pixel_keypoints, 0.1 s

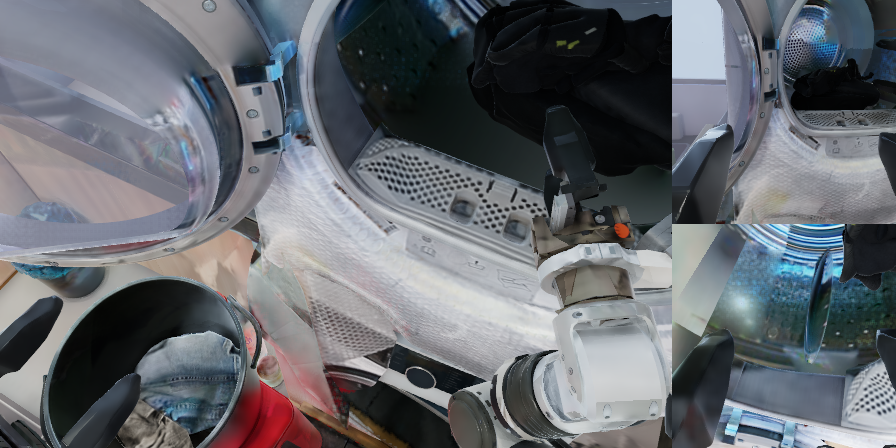R 174 -57 405, -2 -89 46, 29 43 85, 73. L -167 83 339, 58 -76 31, 81 49 -32, 77. Camera 404, 0 -54 -84

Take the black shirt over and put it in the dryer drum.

done
